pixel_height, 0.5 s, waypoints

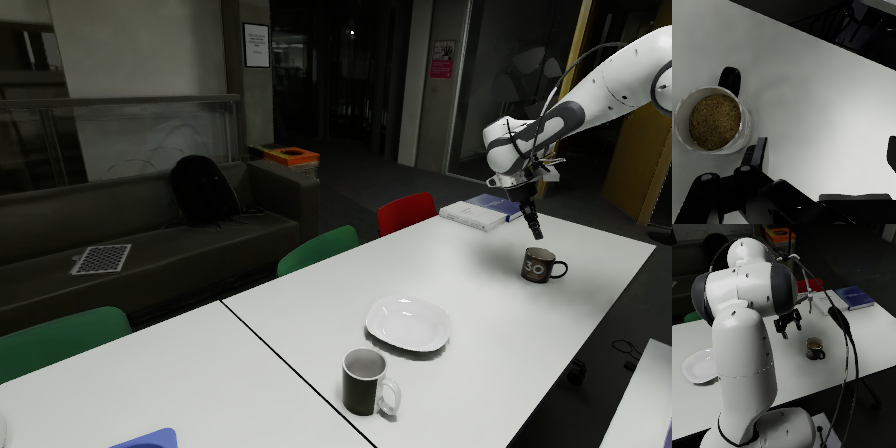R 594 427 992, 46 86 -21, -37 -3 -93, 86. Camera 629, 1 39 92, 100 -3 0

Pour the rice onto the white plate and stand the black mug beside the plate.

R527238149498491486500
